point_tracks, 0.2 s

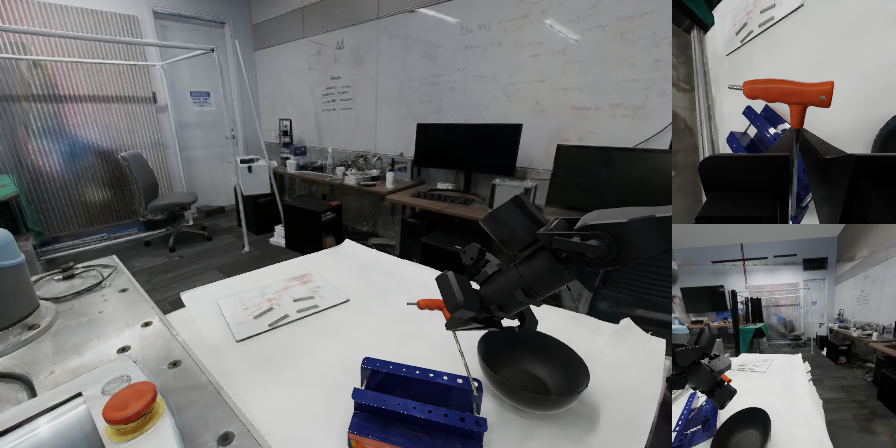R 190 164 530, -54 62 57, 84 30 46, 3. Camera 490, -2 -94 -34
0: (516.4, 288.0, 0.461)
1: (448.3, 324.3, 0.525)
2: (457.8, 326.6, 0.535)

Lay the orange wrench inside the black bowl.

0: (525.7, 289.1, 0.471)
1: (459.9, 326.4, 0.535)
2: (469.1, 331.3, 0.540)
